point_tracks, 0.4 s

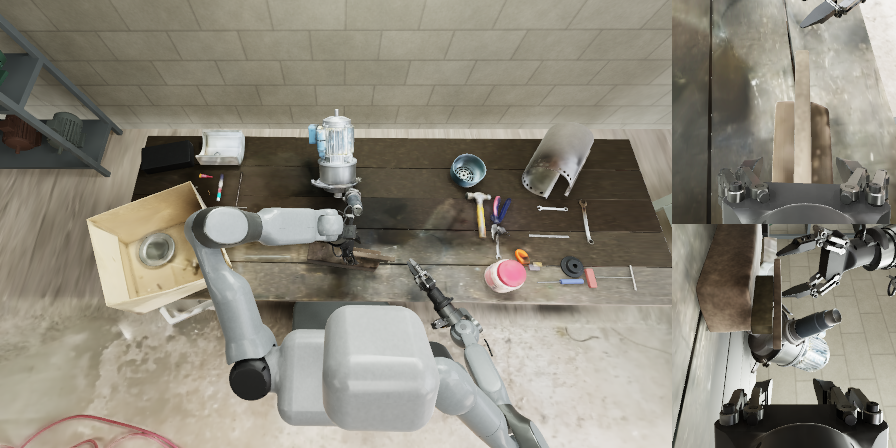R 277 144 1178, -56 -78 28, 0 -34 -94, 46. L 85 110 1202, 42 36 83, -14 93 -33, 80. Camera 1278, -1 -34 -94
0: (431.2, 289.7, 1.145)
1: (408.5, 264.5, 1.209)
2: (412.4, 260.6, 1.147)
10: (345.9, 243.1, 1.102)
11: (357.0, 265.8, 1.185)
12: (360.0, 240.4, 1.218)

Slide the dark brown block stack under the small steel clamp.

0: (431.1, 289.7, 1.145)
1: (408.5, 264.5, 1.209)
2: (412.4, 260.6, 1.147)
10: (334.6, 243.3, 1.116)
11: (348.9, 267.2, 1.191)
12: (352.6, 239.7, 1.228)
